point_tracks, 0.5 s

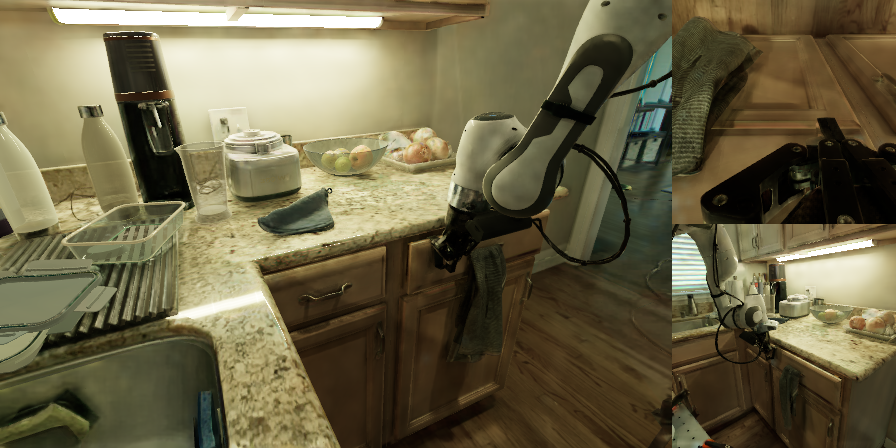R 267 98 774, -3 84 54, -92 19 -35, 0. Camera 312, -4 -92 -40
0: (462.7, 222.6, 0.709)
1: (453.8, 264.9, 0.778)
2: (447.0, 266.9, 0.771)

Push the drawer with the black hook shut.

0: (455.4, 223.8, 0.724)
1: (446.5, 264.1, 0.796)
2: (439.7, 266.1, 0.789)
